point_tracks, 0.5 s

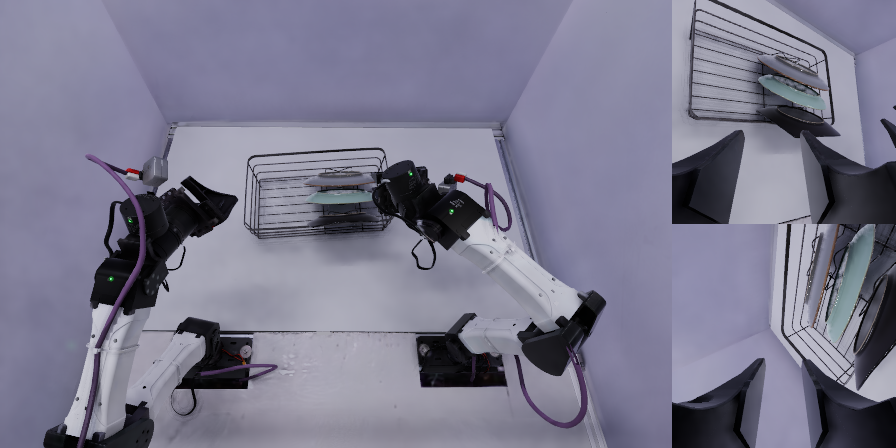R 94 -91 807, -8 -42 90, 12 90 43, 29. L -231 -43 752, 28 -62 73, 76 -32 -56, 45. Camera 962, 0 -49 -87
0: (390.9, 202.6, 0.698)
1: (378.3, 171.5, 0.796)
2: (379.8, 192.6, 0.817)
10: (188.4, 241.3, 0.664)
11: (231.9, 196.8, 0.734)
12: (212.9, 208.1, 0.771)

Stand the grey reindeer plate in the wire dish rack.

0: (389.6, 206.4, 0.702)
1: (377.1, 177.5, 0.804)
2: (379.7, 198.6, 0.823)
10: (188.4, 241.3, 0.664)
11: (231.8, 197.0, 0.734)
12: (213.0, 208.1, 0.770)
